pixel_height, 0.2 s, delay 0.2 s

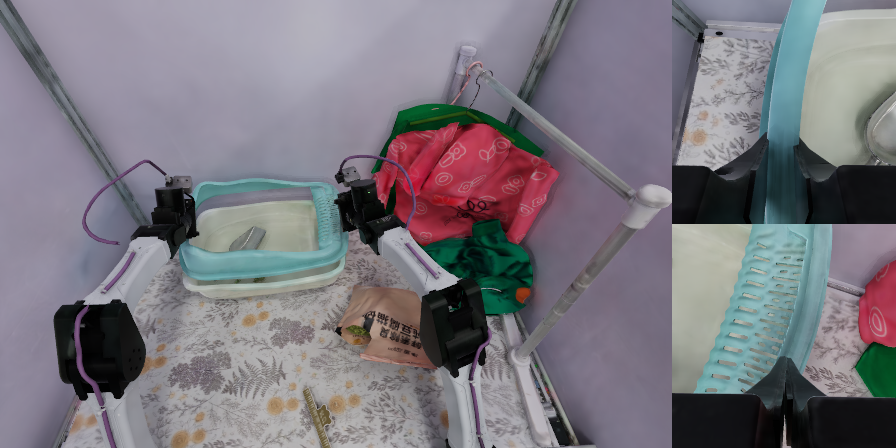R 18 674 646, -36 46 81, 91 0 41, 0. L -425 682 618, -29 53 80, 96 19 22, 15. Camera 873, 0 74 67, 100 1 0

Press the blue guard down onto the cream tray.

R344216200 L186229181495502501485
